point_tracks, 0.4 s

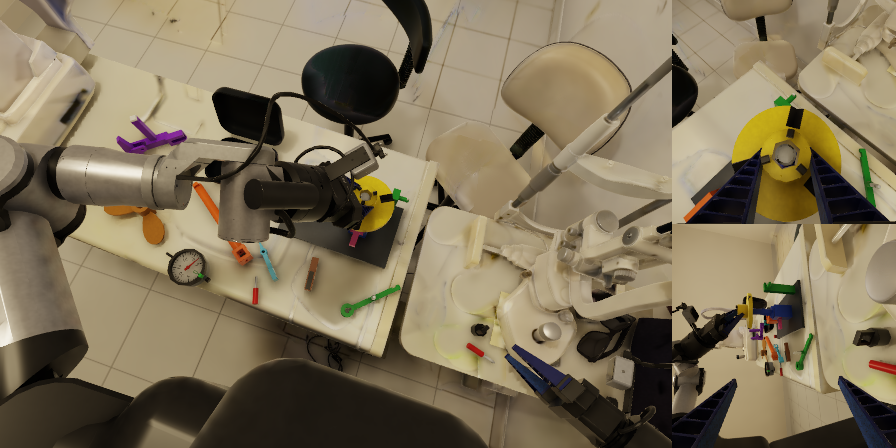R 310 226 588, -59 -60 55, 30 47 83, 102. L 55 -51 658, 64 -5 77, 43 85 -30, 46. Camera 786, 0 -33 -94
0: (583.5, 417.5, 0.523)
1: (520.3, 348.9, 0.537)
2: (510.6, 359.4, 0.639)
10: (323.0, 197.0, 0.566)
11: (372.4, 211.9, 0.648)
12: (357.0, 183.8, 0.668)

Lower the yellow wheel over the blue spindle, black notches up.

0: (583.5, 417.6, 0.523)
1: (520.4, 348.8, 0.537)
2: (510.7, 359.6, 0.640)
10: (323.3, 201.3, 0.583)
11: (366.1, 205.5, 0.672)
12: (361.5, 197.1, 0.678)
